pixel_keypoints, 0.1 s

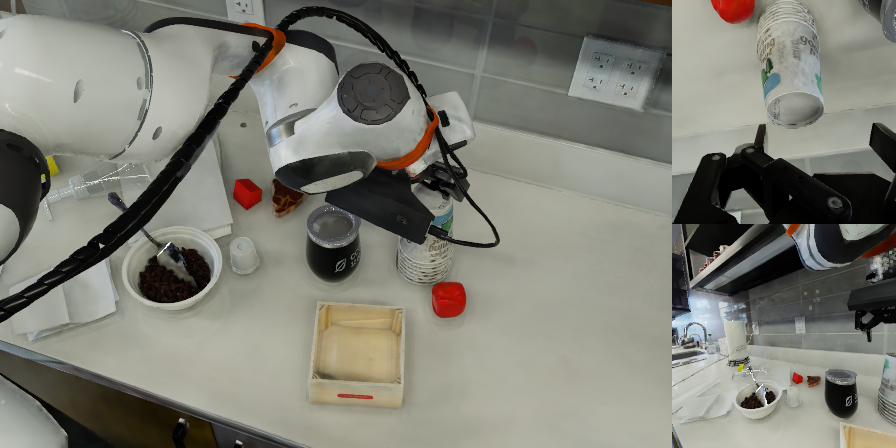R 122 -62 1068, 25 20 95, -86 -41 31, 89. Camera 999, 0 -63 -78

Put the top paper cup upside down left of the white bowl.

R582398501630451500563409501
